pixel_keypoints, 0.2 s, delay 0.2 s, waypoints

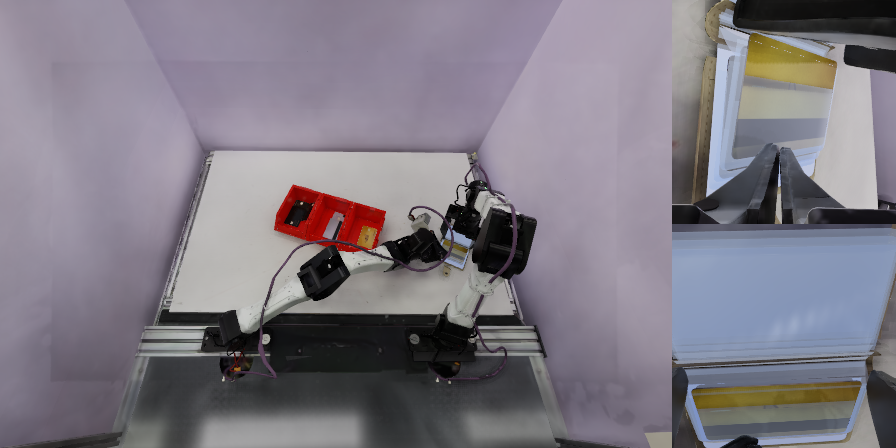R 431 56 1065, 13 41 90, 89 35 -29, 86. L 377 100 1043, 81 -14 57, 52 -29 -81, 0. Camera 969, 0 -52 -86

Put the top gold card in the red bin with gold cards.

R631505500605516501638535498 L583559515606548521601550520
